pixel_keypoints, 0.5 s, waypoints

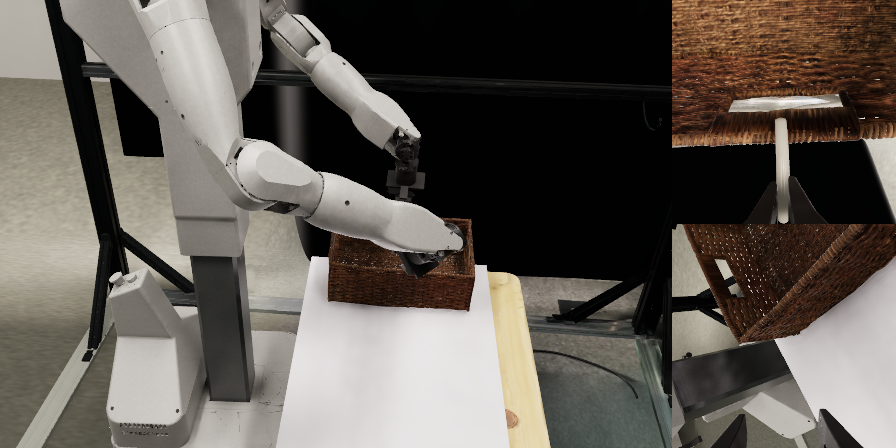R 149 78 1702, -35 19 92, 49 87 1, 34. L 192 -59 2054, 2 70 72, -99 -9 11, 5. Base. Camera 1277, 0 -83 -56

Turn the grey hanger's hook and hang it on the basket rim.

R587538500557533500570567500 L570429503564476503570476503 B499500499
